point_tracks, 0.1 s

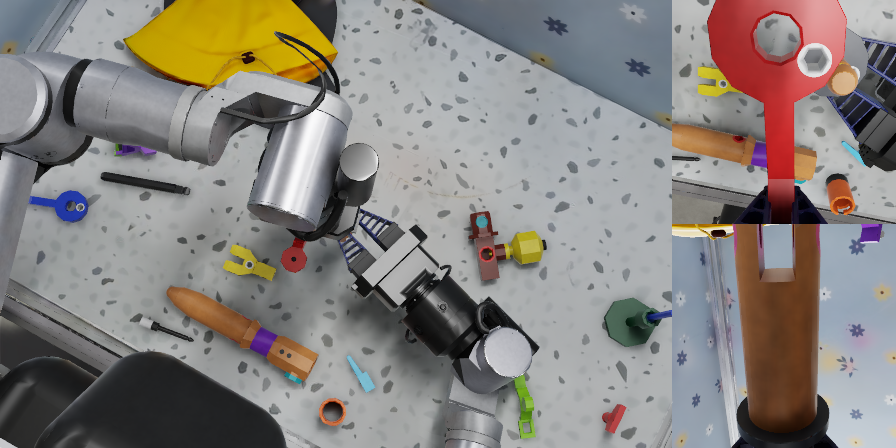R 3 -15 1173, -69 -70 20, -72 67 -16, 22. L -35 1 1055, 0 18 98, 97 25 -5, 12. Camera 1317, 0 -18 -98
0: (401.2, 275.8, 1.150)
1: (349.7, 202.7, 1.176)
2: (327.4, 223.4, 1.170)
10: (303.6, 205.0, 0.937)
11: (319.8, 228.4, 1.054)
12: (294.4, 222.0, 1.055)

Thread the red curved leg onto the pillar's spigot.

0: (400.8, 270.1, 1.151)
1: (342.3, 202.8, 1.172)
2: (331.8, 212.9, 1.169)
10: (303.4, 204.2, 0.936)
11: (315.0, 226.2, 1.054)
12: (299.0, 222.2, 1.055)
